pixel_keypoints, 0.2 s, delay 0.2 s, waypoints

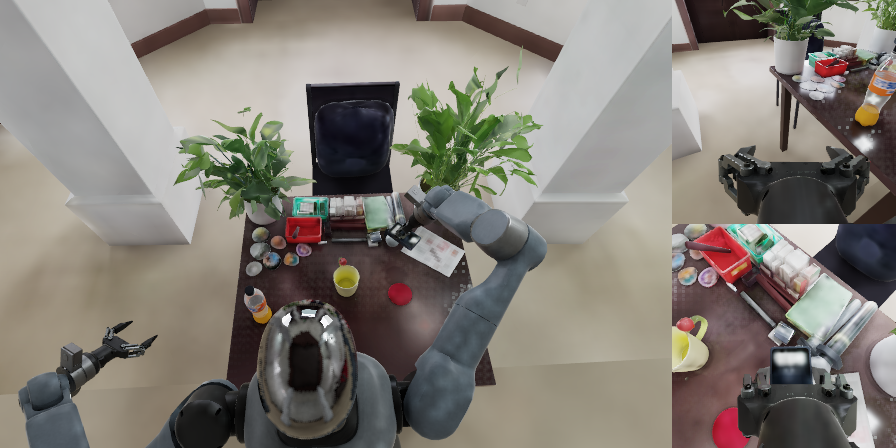R 235 30 1344, -25 33 91, 68 -62 40, 62. L -603 329 1163, 39 -29 87, 90 34 -28, 103. Camera 1299, -2 -55 -84

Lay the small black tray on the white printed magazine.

R595497502574520505584505499 L285687503334668498307641502
